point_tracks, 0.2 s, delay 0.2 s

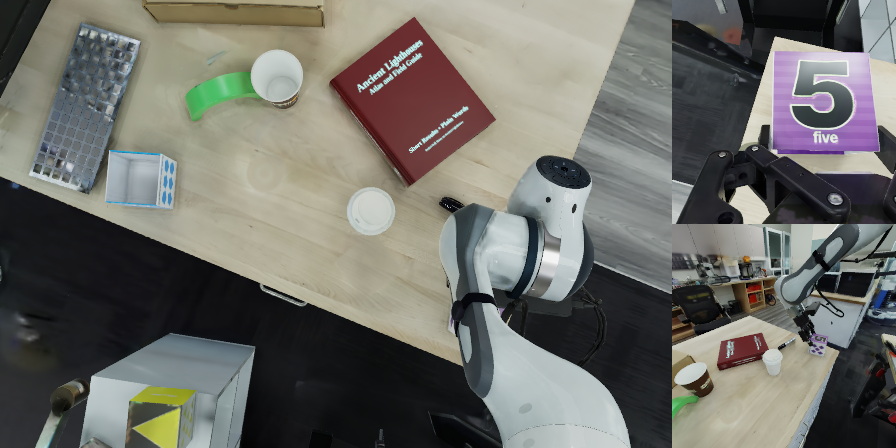R 258 135 963, -8 59 80, -99 -14 1, 87. Camera 1026, 0 -4 -100
0: (504.4, 264.3, 0.867)
1: (512.5, 305.1, 0.962)
2: (452.0, 296.4, 0.963)

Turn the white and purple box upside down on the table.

0: (504.5, 307.7, 0.838)
1: (512.7, 320.0, 0.953)
2: (451.6, 311.6, 0.954)
